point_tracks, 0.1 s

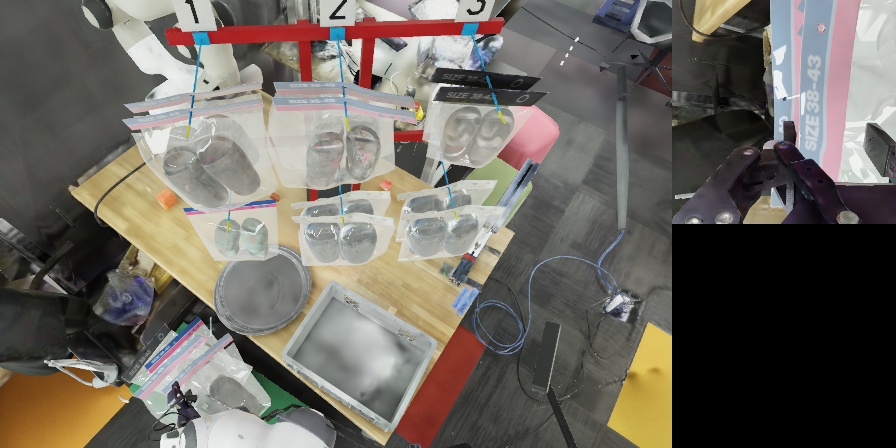R -474 509 1316, -47 -41 78, 48 63 62, 54. Camera 1439, 1 -50 -86
0: (190.1, 418.9, 1.222)
1: (173.5, 384.4, 1.293)
2: (190.3, 393.8, 1.339)

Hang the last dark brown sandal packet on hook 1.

0: (187.9, 412.0, 1.241)
1: (171.3, 378.8, 1.312)
2: (187.9, 388.1, 1.357)
